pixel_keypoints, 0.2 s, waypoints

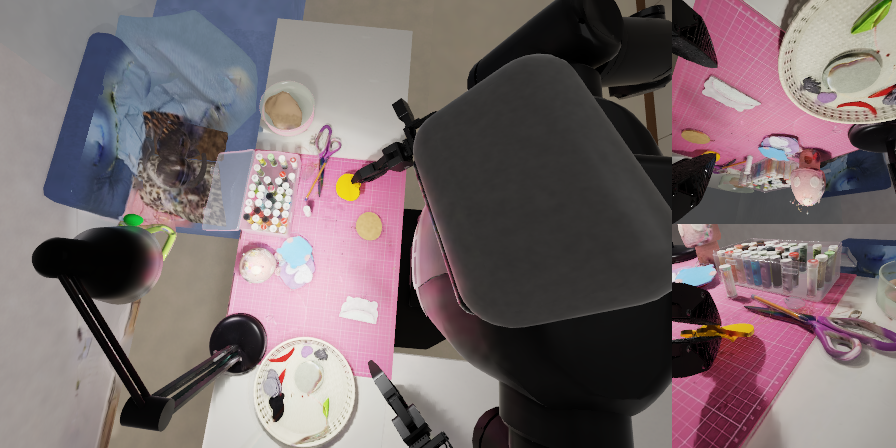R 57 -121 882, -76 36 54, 57 -4 82, 9. L 88 327 721, -47 -55 69, -33 -62 -71, 85. Camera 882, 0 -19 -98

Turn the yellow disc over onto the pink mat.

R558405506520434510524436501 L570787500532700496543722503
